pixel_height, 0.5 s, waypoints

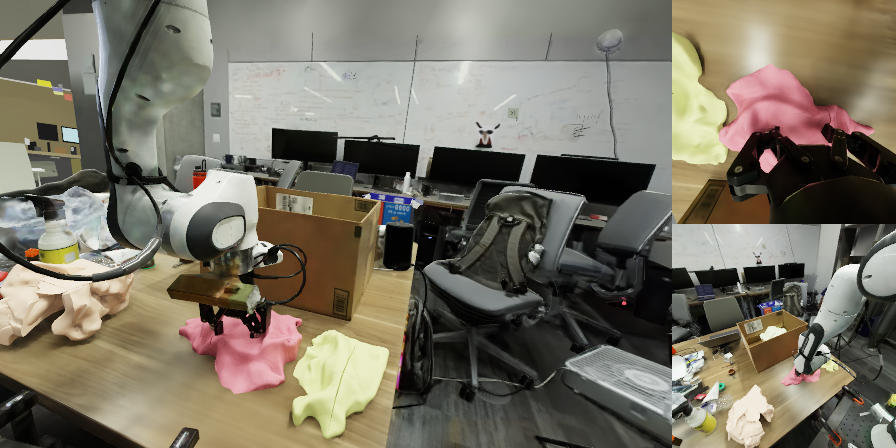R -174 389 489, 1 100 3, -99 0 16, 68. Camera 412, 2 25 97, 100 -8 0

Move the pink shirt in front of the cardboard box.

R237340024500502499516
